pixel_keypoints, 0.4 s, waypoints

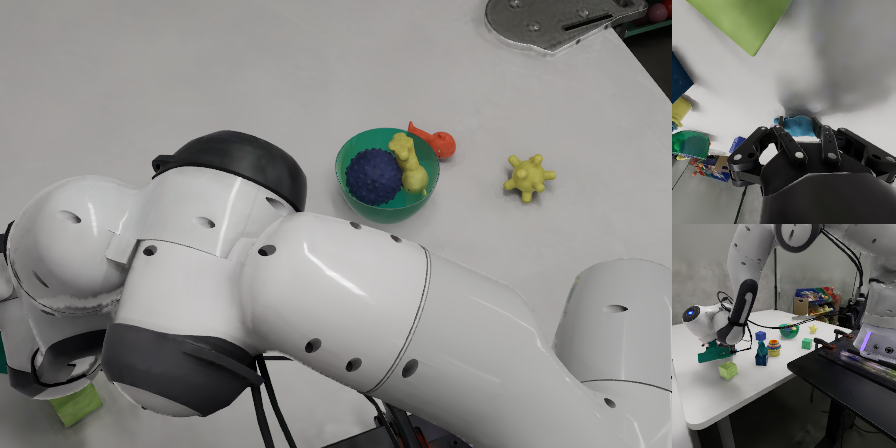R -352 88 1296, 21 1 98, -97 -7 21, 53. Camera 1135, 0 -57 -82

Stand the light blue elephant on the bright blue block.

R227510458270540467247535457
